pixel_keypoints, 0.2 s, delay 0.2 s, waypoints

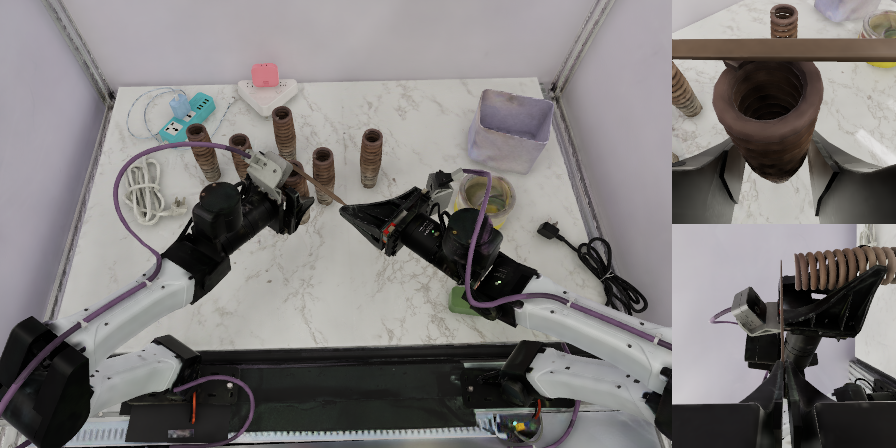R 24 -21 752, -75 -56 35, 2 50 87, 3. L -69 -57 882, 64 -57 53, 76 56 -32, 47. Camera 936, -1 -49 -87

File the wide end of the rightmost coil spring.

R577561535517490536517500530 L414511500467458509458448493
